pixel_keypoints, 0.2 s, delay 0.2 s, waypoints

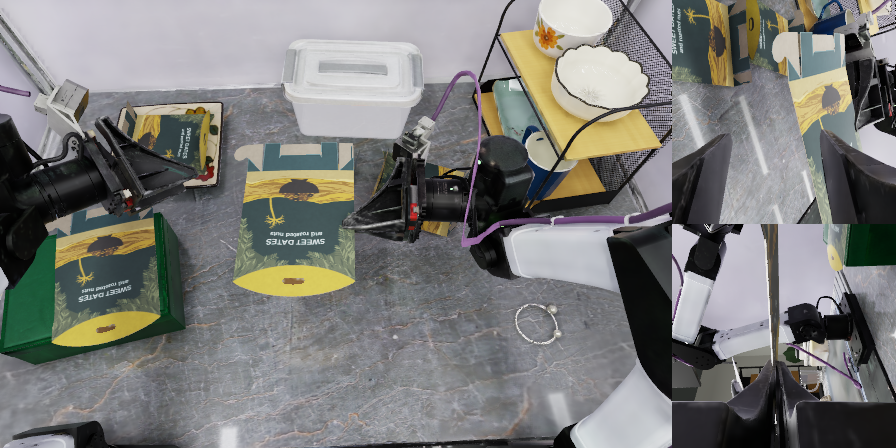R 22 -6 585, -100 -4 6, 3 51 86, 2. L -206 -61 588, 70 -42 58, 54 -22 -81, 56. Camera 707, -1 -49 -87

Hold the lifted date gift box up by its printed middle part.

R626501479531492477531502471 L278495545375437485376474504
